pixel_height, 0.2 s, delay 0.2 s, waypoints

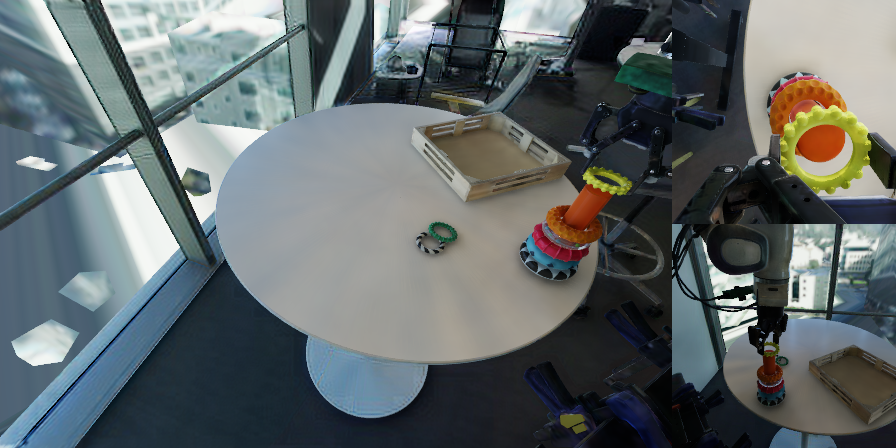R 434 321 410, -11 99 -9, -66 0 75, 65. Camera 537, 0 72 69, 100 0 0

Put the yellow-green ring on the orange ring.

R600189197499500500461
